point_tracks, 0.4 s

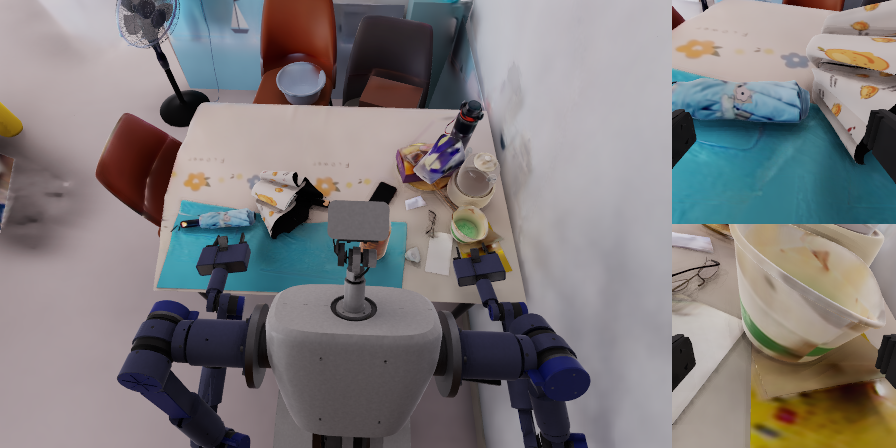R 483 88 1325, 4 -62 78, 96 -19 -20, 82. L -355 47 1247, -4 -60 80, 99 -10 -3, 76. Camera 1286, 0 -48 -88
0: (479.5, 272.9, 1.231)
1: (456.1, 251.2, 1.335)
2: (485.5, 246.1, 1.314)
10: (223.5, 262.3, 1.152)
11: (244.8, 236.4, 1.246)
12: (216.7, 239.3, 1.249)

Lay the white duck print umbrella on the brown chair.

10: (233.6, 244.5, 1.124)
11: (248.4, 219.9, 1.224)
12: (223.6, 228.2, 1.225)
